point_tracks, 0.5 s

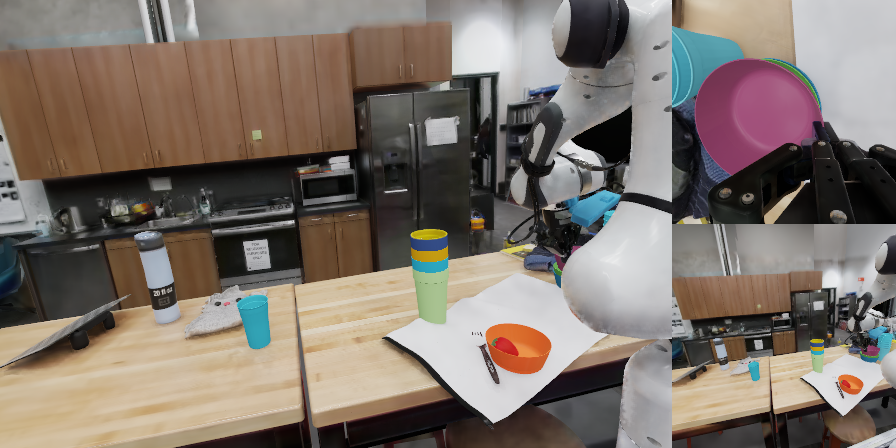R 618 93 914, 35 88 32, -83 45 -33, 3. Camera 479, -10 -97 -24
0: (560.2, 219.3, 0.876)
1: (569.1, 256.6, 0.918)
2: (563.8, 260.9, 0.911)

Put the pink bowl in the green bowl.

0: (561.6, 230.9, 0.883)
1: (569.5, 266.9, 0.928)
2: (565.1, 270.9, 0.921)
